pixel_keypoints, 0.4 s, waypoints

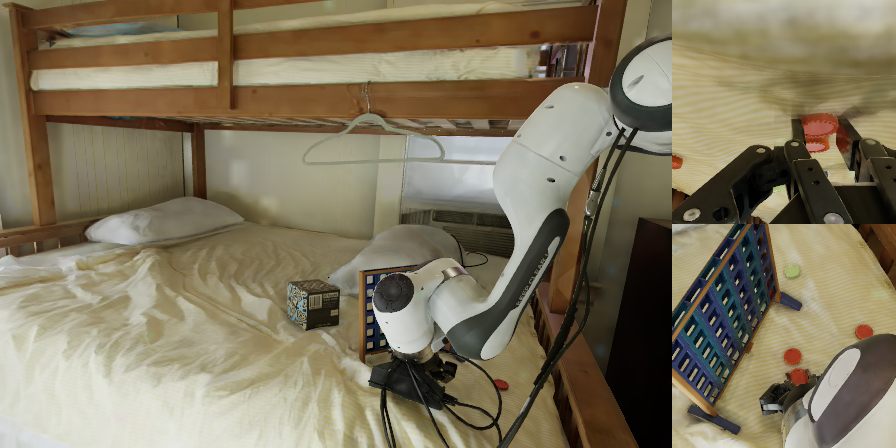R 207 339 824, 34 67 66, -85 -8 52, 30. Camera 609, 4 -98 -20

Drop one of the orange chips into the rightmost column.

R586664495599711499591704483
